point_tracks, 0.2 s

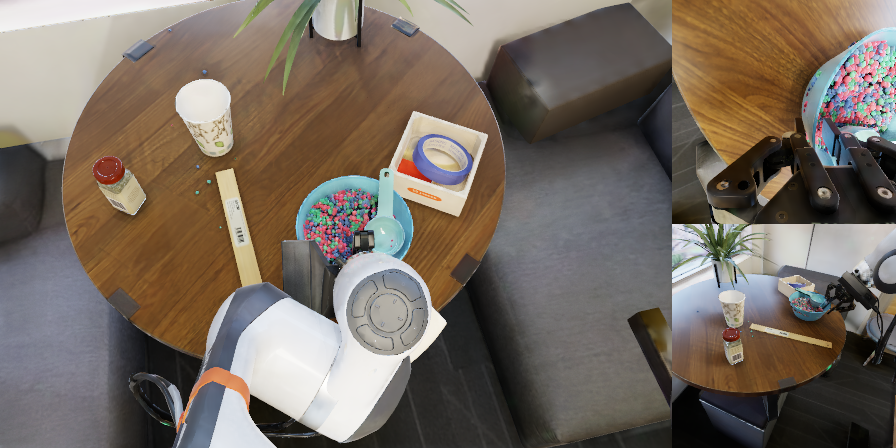R 36 76 790, -2 1 100, -3 -100 1, 25. Camera 791, 0 -46 -89
0: (367.5, 284.8, 0.670)
1: (361.2, 292.0, 0.790)
2: (360.3, 261.0, 0.790)

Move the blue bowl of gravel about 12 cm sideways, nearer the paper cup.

0: (366.4, 286.9, 0.669)
1: (359.7, 284.8, 0.789)
2: (358.9, 270.9, 0.789)
